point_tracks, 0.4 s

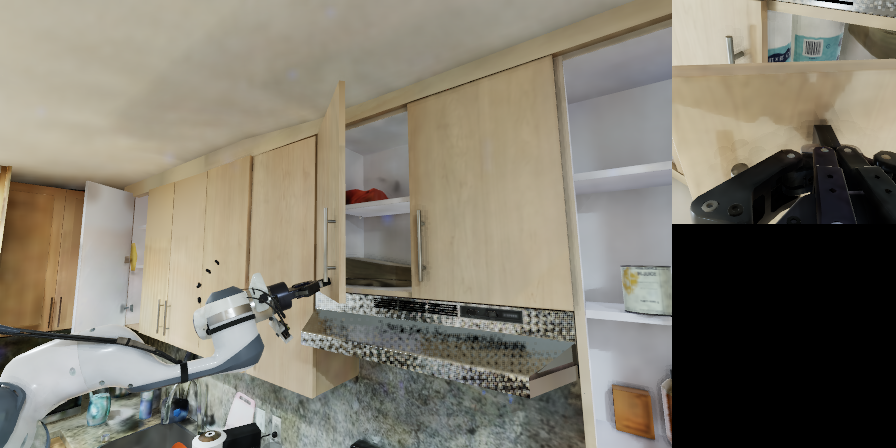R -29 165 886, 89 -23 39, -37 12 92, 0. Camera 1062, 0 -99 12
0: (285.6, 295.4, 0.839)
1: (327.1, 282.2, 0.877)
2: (324.7, 281.8, 0.895)

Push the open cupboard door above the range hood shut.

0: (308.5, 291.4, 0.861)
1: (348.4, 280.1, 0.898)
2: (345.6, 279.8, 0.916)
